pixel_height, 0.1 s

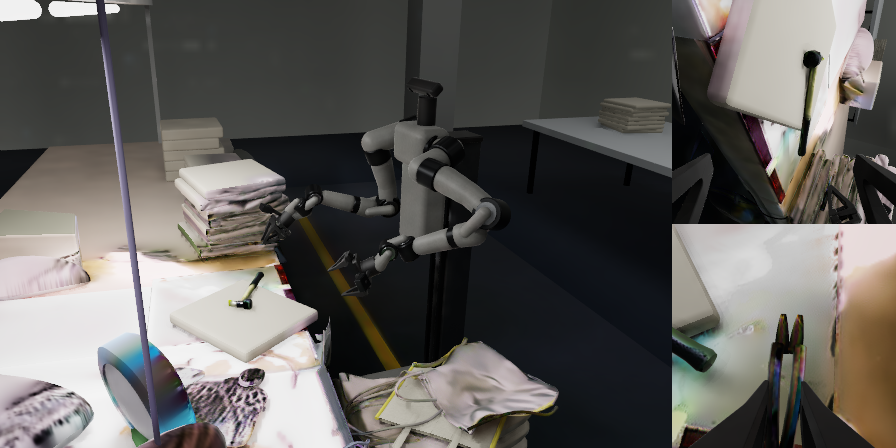R -263 807 2030, -70 66 -25, -36 -3 93, 20. L 7 799 1665, -88 46 8, -46 -89 3, 90. Camera 942, 0 34 94, 100 0 0

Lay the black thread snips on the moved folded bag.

R265241135500501499494 L338282143500500500501
